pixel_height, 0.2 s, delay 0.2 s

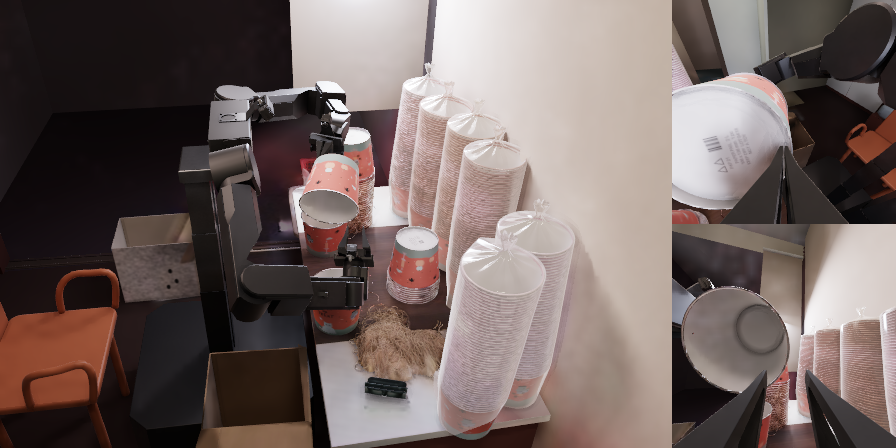R 52 930 1326, 5 -56 83, 99 -4 -9, 38. L -51 839 1530, -29 25 -92, -96 -6 29, 1. Camera 1277, 0 56 83, 100 0 0

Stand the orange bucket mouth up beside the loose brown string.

R356231346500500500501 L318163439500500500499
